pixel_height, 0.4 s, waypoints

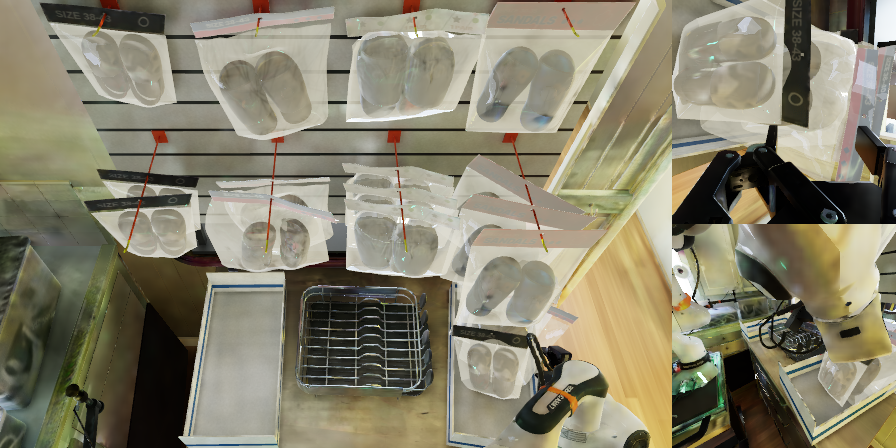R 524 1231 474, -14 67 73, 4 -73 68, 64. Camera 1504, 0 80 59, 100 0 0

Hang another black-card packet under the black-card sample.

R542358250501495504501
